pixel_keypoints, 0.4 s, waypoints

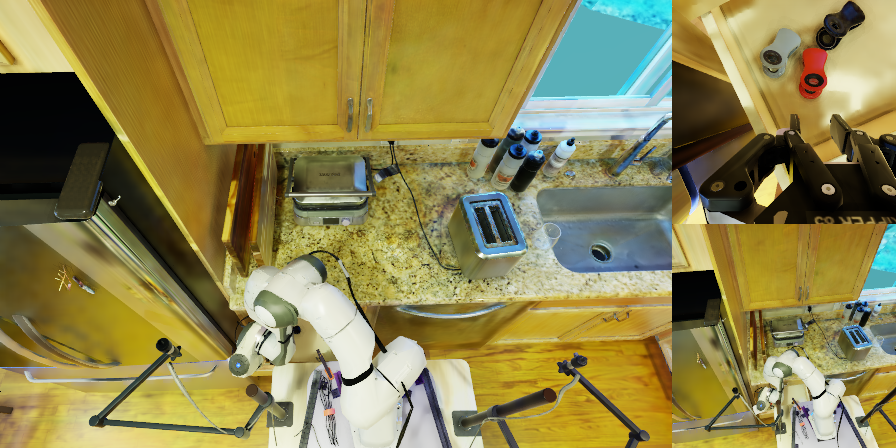R -272 500 1598, 9 18 98, 91 38 -15, 31. Camera 1414, 0 -51 -86

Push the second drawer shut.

R413717450416714450426716452
